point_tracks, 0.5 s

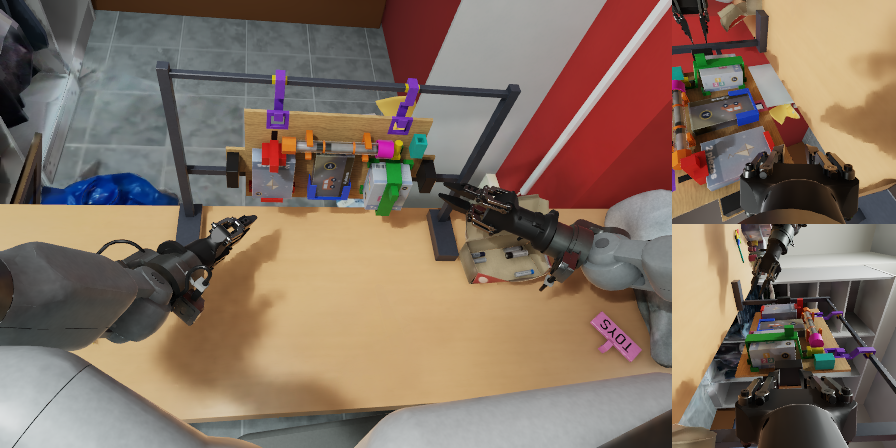R 199 -59 889, -91 -40 13, 14 -57 -81, 31. L -158 0 900, 43 -37 82, -53 63 56, 32. Camera 873, 14 -55 -83
0: (510.8, 217.8, 0.874)
1: (442.6, 199.9, 0.909)
2: (451.6, 182.2, 0.868)
10: (205.8, 251.5, 0.801)
11: (242.6, 233.2, 0.914)
12: (255.2, 215.0, 0.885)

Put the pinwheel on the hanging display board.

0: (510.8, 217.8, 0.874)
1: (442.6, 199.8, 0.909)
2: (451.6, 182.3, 0.869)
10: (149.0, 237.0, 0.761)
11: (170.5, 222.6, 0.882)
12: (192.8, 207.9, 0.868)
